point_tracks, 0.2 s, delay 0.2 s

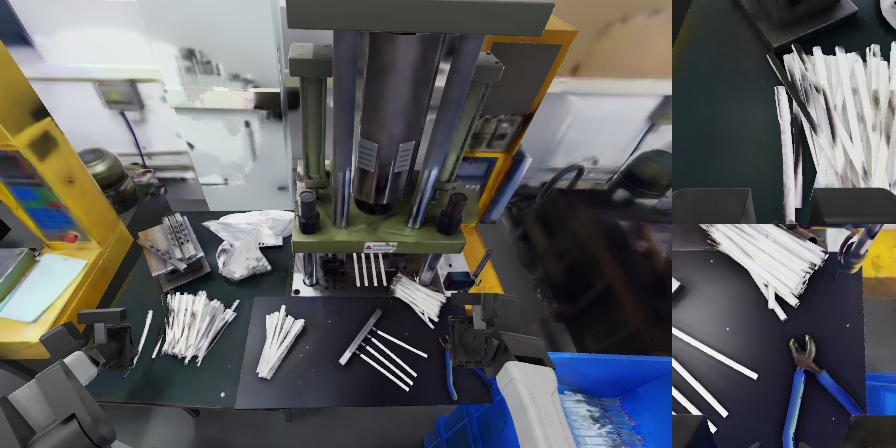R 279 305 719, -4 24 97, 100 2 4, 27. L -518 332 810, -5 0 100, 100 -4 5, 6. Camera 909, 3 -69 -72
0: (485.0, 368.5, 0.603)
1: (448.4, 358.0, 0.718)
2: (468.8, 357.9, 0.720)
10: (101.4, 376.4, 0.690)
11: (138.8, 353.4, 0.811)
12: (128.3, 354.0, 0.809)

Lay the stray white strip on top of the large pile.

0: (485.0, 368.5, 0.603)
1: (448.3, 358.0, 0.719)
2: (468.7, 357.9, 0.721)
10: (104.4, 373.9, 0.690)
11: (139.7, 350.7, 0.810)
12: (131.6, 351.0, 0.809)
